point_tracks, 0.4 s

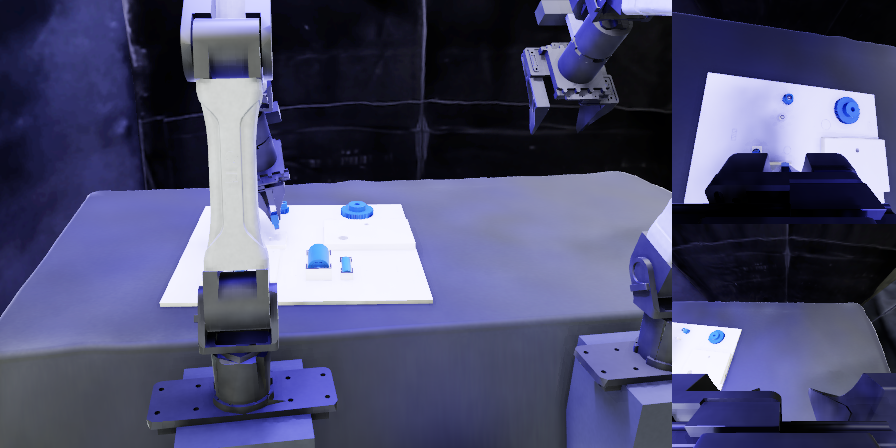R 346 -152 982, -10 40 91, 99 -5 13, 74. L -106 -17 1069, 13 62 78, 98 -20 0, 10. Camera 441, 0 -93 -38
0: (594.1, 80.2, 0.872)
1: (528.9, 127.5, 0.976)
2: (585.8, 126.0, 0.988)
10: (257.6, 165.5, 0.976)
11: (282.3, 212.4, 1.069)
12: (265.1, 216.0, 1.069)

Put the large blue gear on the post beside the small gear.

0: (594.1, 80.2, 0.872)
1: (529.0, 127.7, 0.976)
2: (585.9, 126.1, 0.988)
10: (235.2, 164.1, 0.954)
11: (261.8, 212.8, 1.046)
12: (250.1, 215.4, 1.046)
